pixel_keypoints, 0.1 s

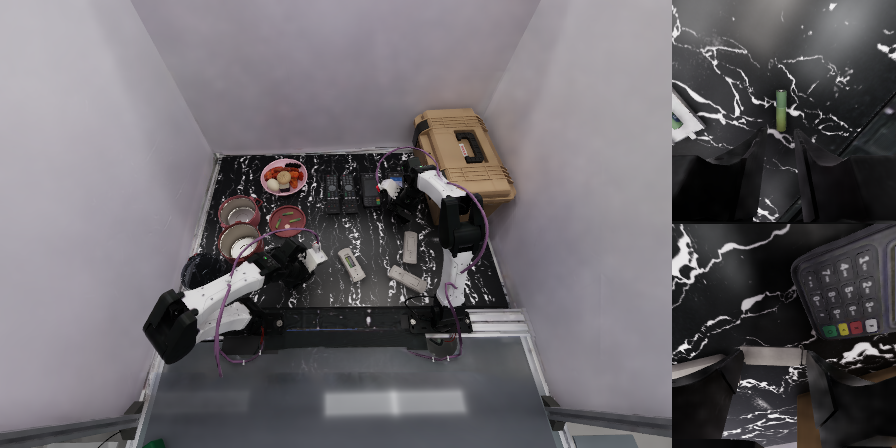R 272 -35 1083, -18 41 89, 45 -77 45, 61. L -127 192 952, 38 26 89, 50 75 -43, 28. Camera 952, 0 -50 -86

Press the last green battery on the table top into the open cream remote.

R583464500566496502572477498 L444579499467594497460573501
